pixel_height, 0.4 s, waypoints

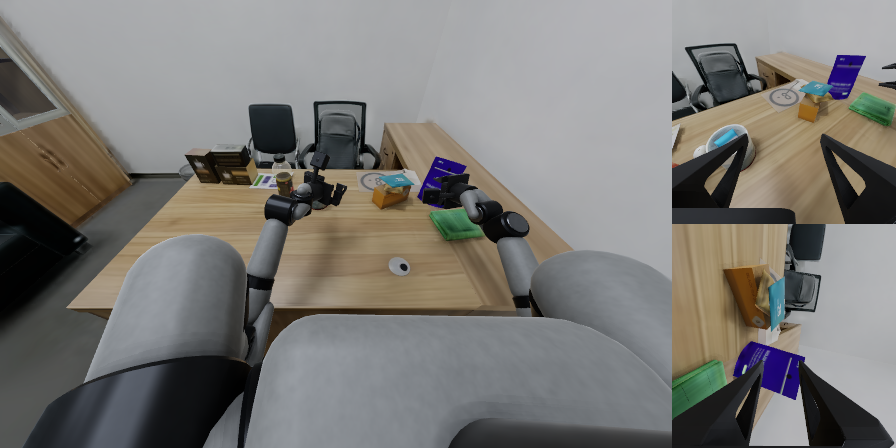R 345 365 538, -21 37 91, -9 -93 36, 42. L -5 359 532, 55 28 78, 82 0 -58, 89. Base. Camera 553, 1 72 69, 100 -1 0

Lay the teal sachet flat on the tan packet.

done
